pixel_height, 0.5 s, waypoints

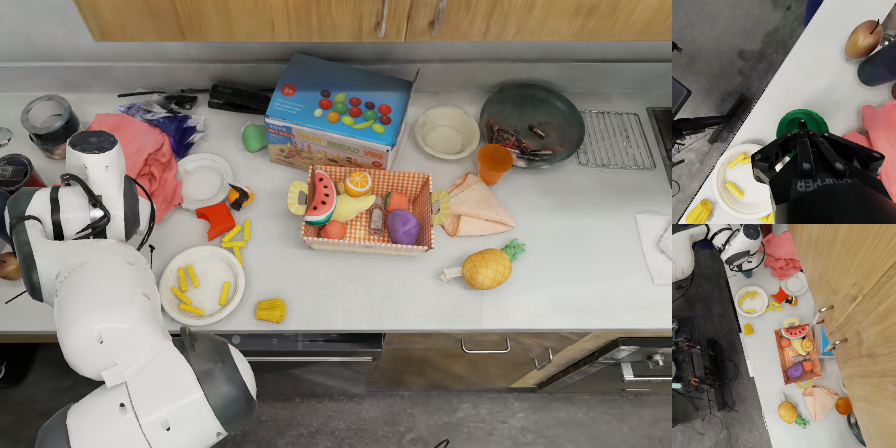R -460 997 421, -25 95 -20, -57 2 82, 1. Camera 1073, 0 89 46, 100 0 0

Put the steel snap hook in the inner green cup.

R110266072503500500499
